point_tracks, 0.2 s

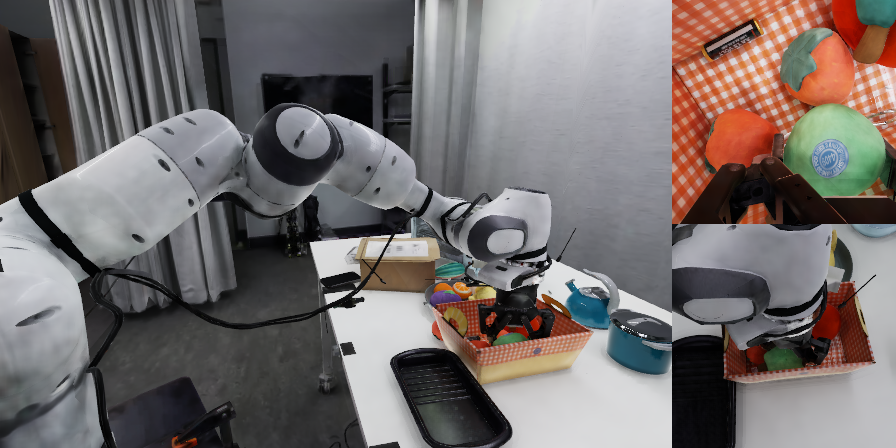R 372 268 707, 5 96 26, 97 2 -25, 65. Camera 508, -4 -96 -26
0: (516.1, 298.6, 0.676)
1: (489.4, 347.5, 0.718)
2: (533.1, 352.0, 0.697)

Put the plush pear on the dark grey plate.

0: (515.1, 298.7, 0.676)
1: (498.3, 348.5, 0.713)
2: (521.0, 351.0, 0.702)
